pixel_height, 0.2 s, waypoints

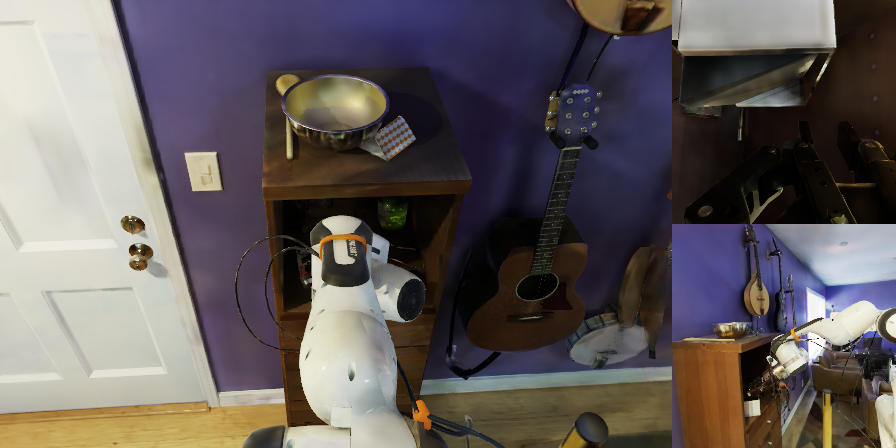R -42 864 804, -50 50 71, -81 3 -59, 26. Camera 1212, 1 69 73, 100 -1 0

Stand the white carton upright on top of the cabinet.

R310254342501502497500
